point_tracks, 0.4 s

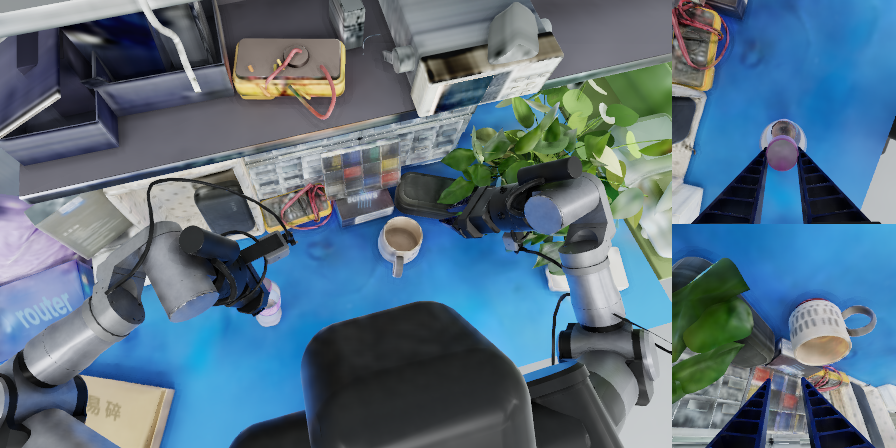R 244 -17 936, -39 10 92, -58 75 -33, 32. L -139 119 813, 29 20 94, 55 77 -33, 29. Camera 1021, 0 -39 -92
0: (486.0, 208.9, 0.826)
1: (453.0, 207.6, 0.944)
2: (441.5, 225.1, 0.928)
10: (230.1, 282.0, 0.700)
11: (269.4, 297.1, 0.804)
12: (256.7, 275.9, 0.821)

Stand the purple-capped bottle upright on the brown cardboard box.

0: (486.0, 208.8, 0.826)
1: (453.0, 207.6, 0.945)
2: (441.4, 225.1, 0.928)
10: (220.3, 288.0, 0.697)
11: (260.6, 302.0, 0.802)
12: (248.5, 281.5, 0.818)
